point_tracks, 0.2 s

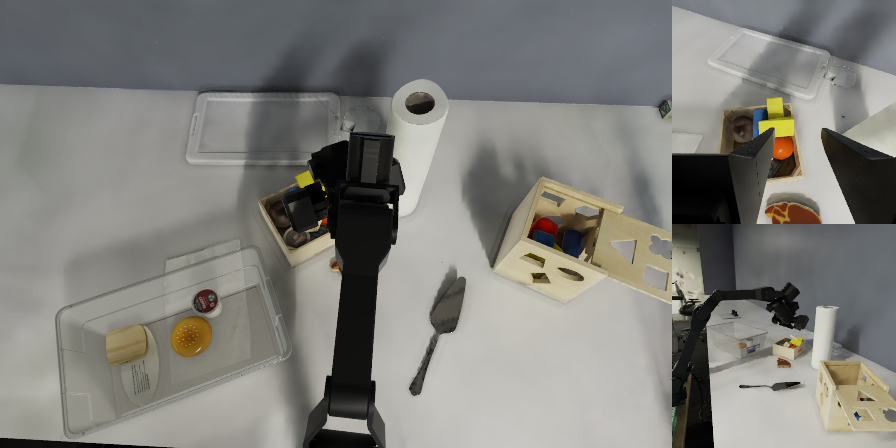R -3 -66 728, -24 -30 92, 93 -35 13, 43. Camera 779, 0 -45 -89
0: (353.9, 203.0, 0.617)
1: (316.8, 191.5, 0.724)
2: (351.3, 179.0, 0.732)

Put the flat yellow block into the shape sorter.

0: (330.5, 191.4, 0.653)
1: (294.7, 185.6, 0.757)
2: (326.4, 171.1, 0.768)
